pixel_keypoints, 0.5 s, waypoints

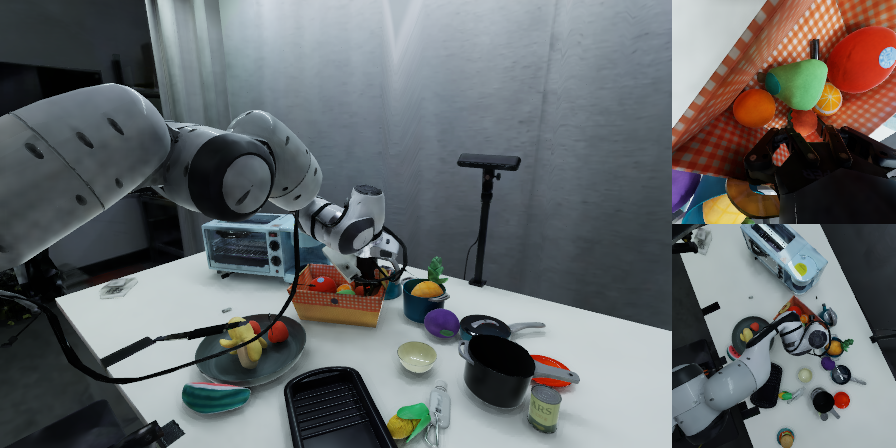R 79 202 969, 1 83 56, -50 -48 72, 44. Camera 499, -5 -96 -27

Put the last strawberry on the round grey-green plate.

R529517451530572469525565440
